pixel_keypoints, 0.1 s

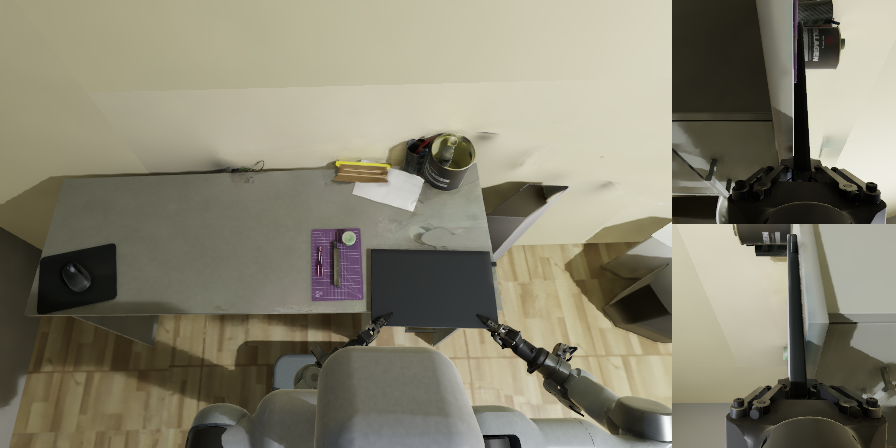R 404 264 1230, -79 -56 26, 1 41 91, 14. L 153 260 1235, 75 -60 26, -1 -41 -91, 14. Camera 1242, -1 -41 -91

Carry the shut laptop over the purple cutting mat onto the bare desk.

R680679500644637505642640495 L523680499555636504555639494
